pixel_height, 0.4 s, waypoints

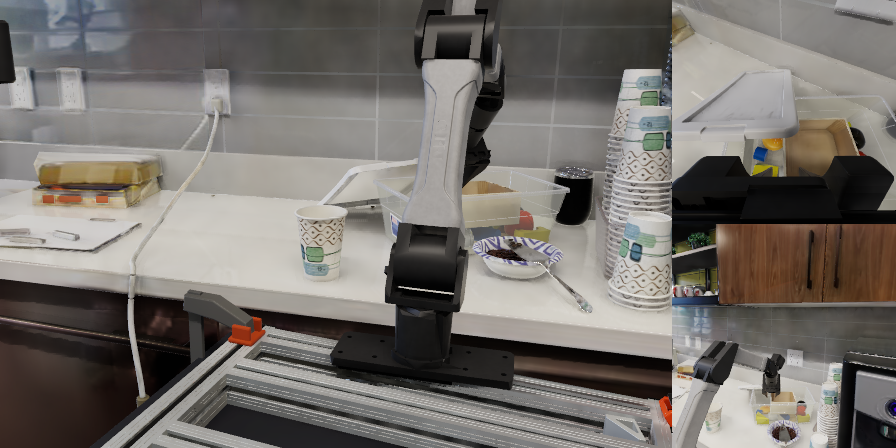R 218 243 1129, -20 69 69, 96 -1 28, 40. Camera 374, 0 27 96, 100 0 0

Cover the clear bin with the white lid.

R464153195494518536507
